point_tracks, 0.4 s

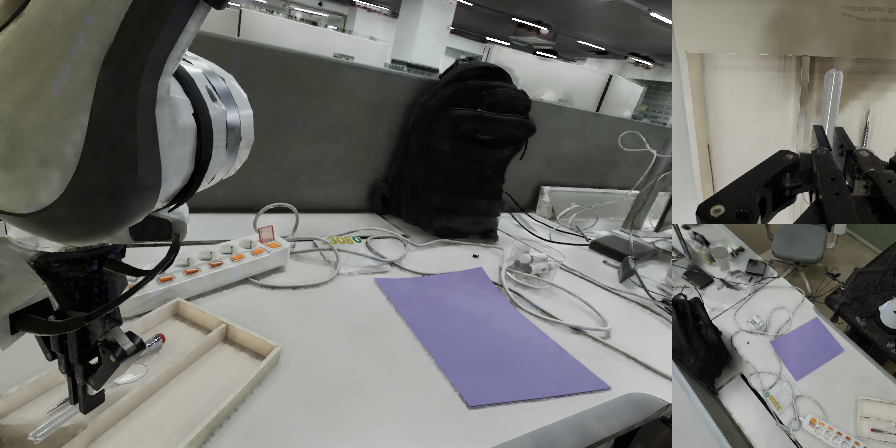R -238 162 377, -15 93 33, -90 -27 35, 11. Camera 366, 18 -92 -36
0: (78.7, 283.3, 0.337)
1: (98.1, 401.0, 0.372)
2: (75.9, 387.1, 0.383)

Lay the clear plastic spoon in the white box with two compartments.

0: (77.6, 301.7, 0.348)
1: (91.6, 409.6, 0.387)
2: (77.5, 400.1, 0.394)
